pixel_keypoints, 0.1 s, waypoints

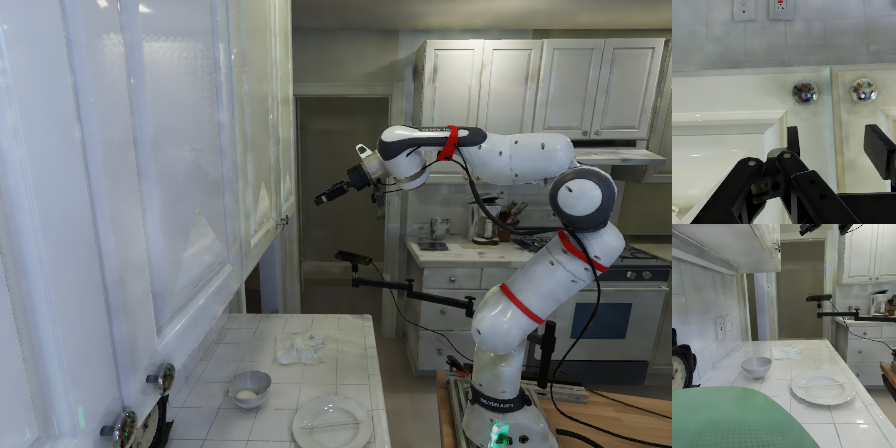R -52 -70 1073, -86 48 16, -5 23 -97, 52. Camera 758, 0 -97 -23

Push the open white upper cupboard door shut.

R516435502483461505481468497
